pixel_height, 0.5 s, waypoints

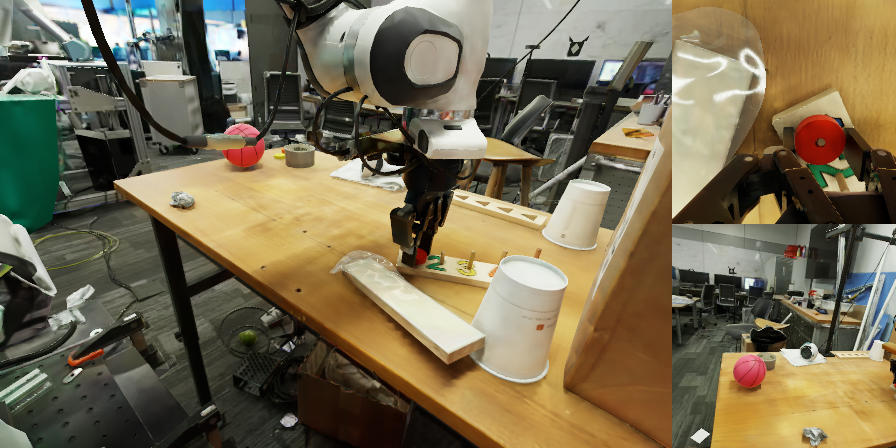R 135 266 438, 1 100 0, 68 0 73, 36. Camera 291, 2 45 89, 100 -4 0

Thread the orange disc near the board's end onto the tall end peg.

R451219091500529500479
